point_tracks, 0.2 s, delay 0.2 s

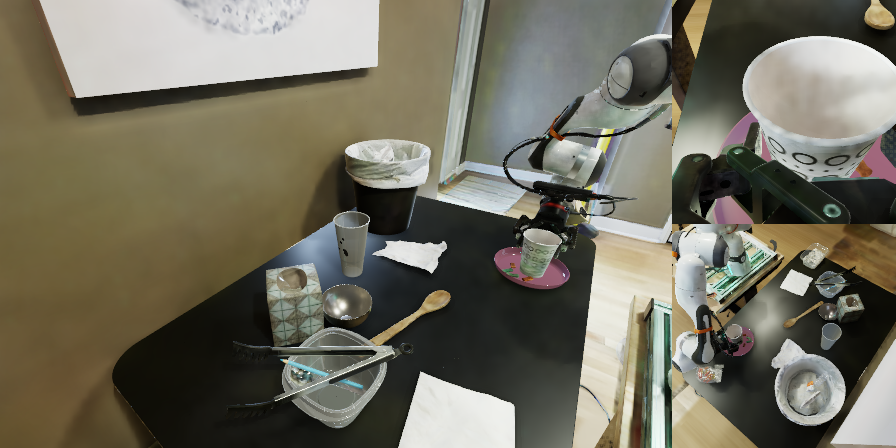R 547 76 887, -56 74 -36, -74 -27 62, 88. Camera 567, -3 -88 -47
0: (550.4, 219.3, 0.930)
1: (558.9, 258.2, 0.854)
2: (514.7, 245.6, 0.920)

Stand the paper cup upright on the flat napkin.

0: (552.3, 219.1, 0.921)
1: (560.4, 259.2, 0.849)
2: (516.0, 245.7, 0.913)
